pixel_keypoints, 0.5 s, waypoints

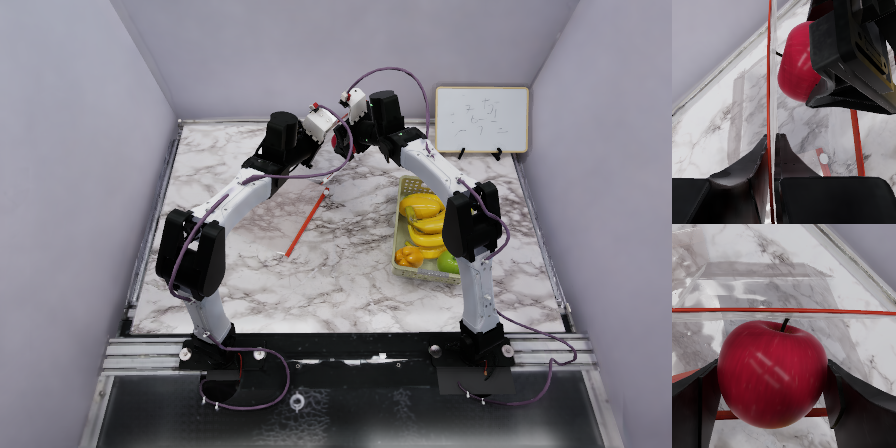R 28 -234 1020, -65 -28 71, 66 -67 34, 77. L -50 -208 964, 53 -49 69, 74 67 -9, 2. Camera 951, 1 -49 -87

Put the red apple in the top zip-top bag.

R538389527499395529517369523 L453407500483385500479379500
